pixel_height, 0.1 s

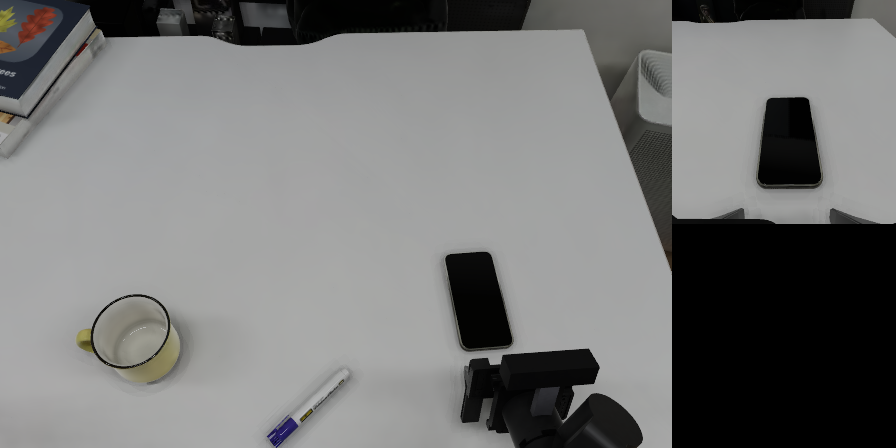R 211 743 224, -8 41 91, 100 2 8, 74. Camera 771, 0 86 52, 100 -1 0

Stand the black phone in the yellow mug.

R497369026500499500499
